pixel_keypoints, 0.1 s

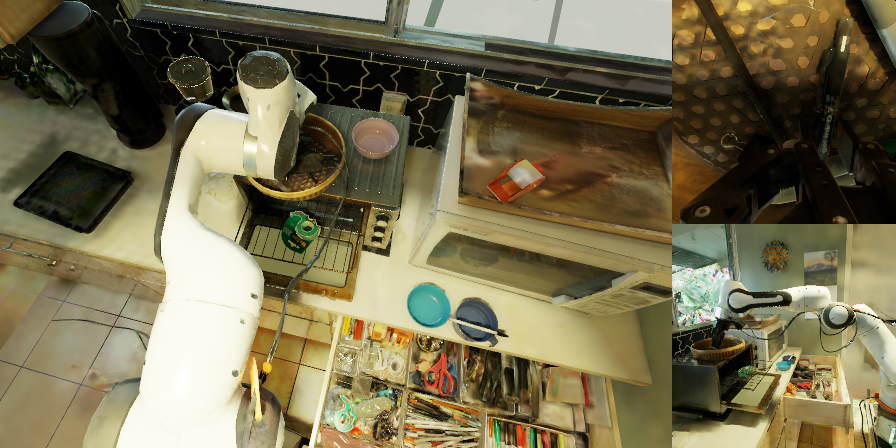R -125 -172 771, -7 13 99, -99 10 -8, 25. Camera 882, 0 -46 -89

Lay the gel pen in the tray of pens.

R444369501457398501442400502
